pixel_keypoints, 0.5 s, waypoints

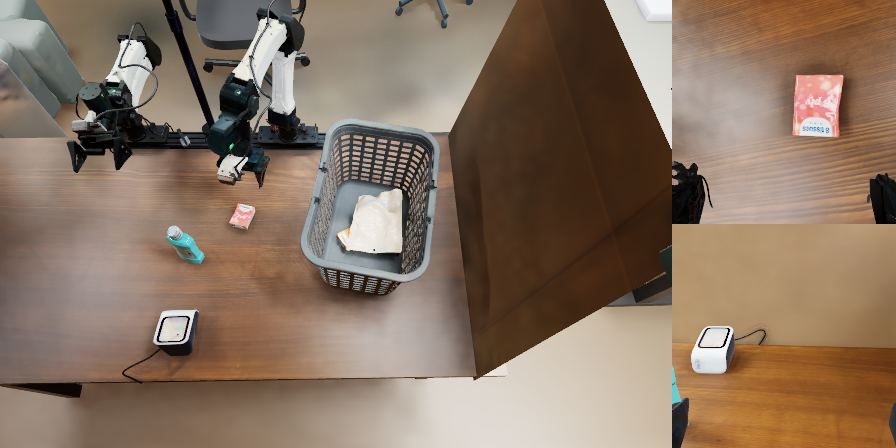R -649 -158 1170, 9 88 -46, -100 9 -4, 104. L -249 -123 1188, -5 73 69, -97 -19 13, 84. Camera 1192, 1 -45 -89

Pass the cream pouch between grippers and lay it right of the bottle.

R270362500 L434324394422393397464395381
